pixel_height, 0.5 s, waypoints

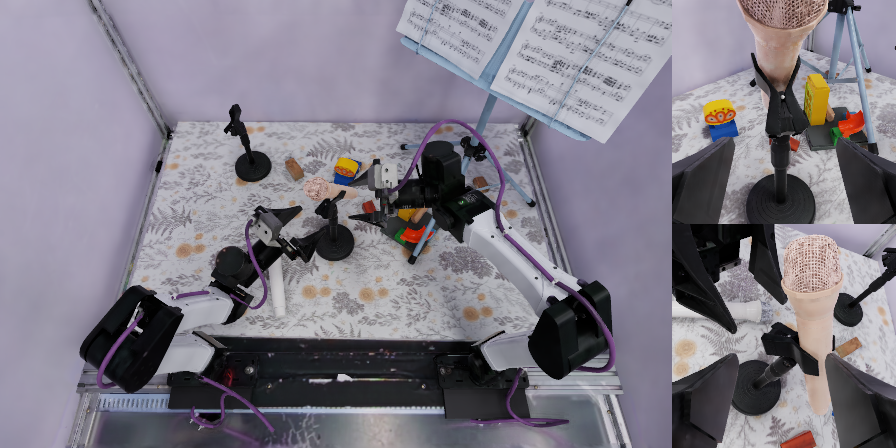R 27 696 458, -97 22 9, 0 -38 92, 66. L -71 774 457, 70 -21 68, 69 -1 -72, 77. Camera 989, -1 87 50, 100 1 0

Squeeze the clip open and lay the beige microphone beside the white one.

R348186275509476512501 L309227189493499505499
